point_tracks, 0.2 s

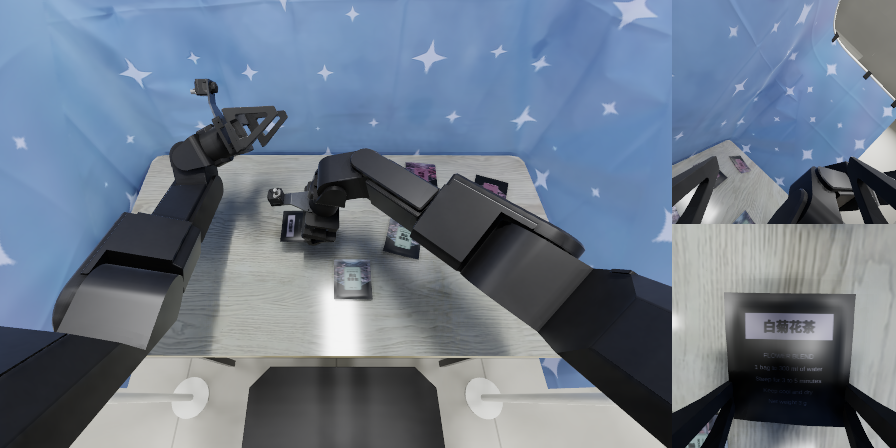R -50 5 655, -28 48 83, 0 -86 50, 75. L -106 -191 523, 91 -40 -13, 0 29 -96, 99. Base. Camera 610, 0 -50 -87
0: (327.1, 195.6, 0.555)
1: (312.5, 246.0, 0.631)
2: (314.2, 208.2, 0.679)
10: (217.0, 145.1, 0.538)
11: (268.2, 112.8, 0.466)
12: (281.6, 116.9, 0.580)
base: (0.000, 0.000, 0.000)

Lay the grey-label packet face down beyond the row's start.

0: (327.5, 198.8, 0.564)
1: (313.6, 246.3, 0.642)
2: (315.0, 212.9, 0.685)
10: (217.0, 145.1, 0.538)
11: (268.1, 112.8, 0.466)
12: (281.6, 116.8, 0.581)
